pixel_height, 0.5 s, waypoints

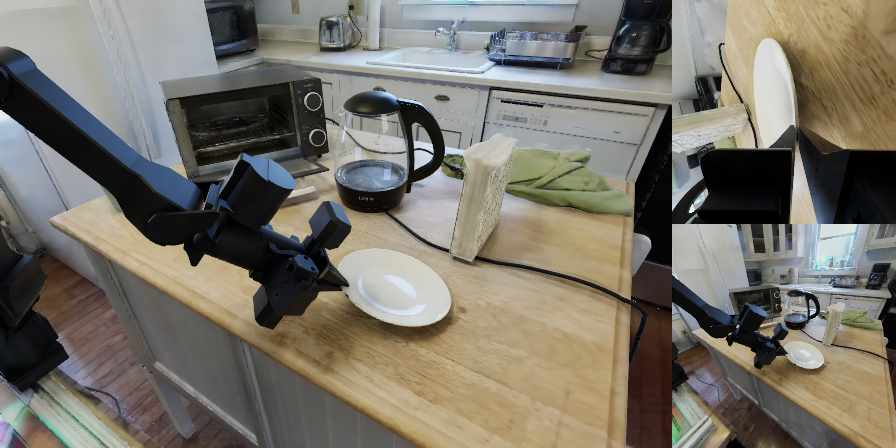R -5 362 400, 76 62 19, -60 78 -15, 1. Camera 408, -2 55 84, 100 3 0

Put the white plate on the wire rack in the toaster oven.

R331283050499500500499
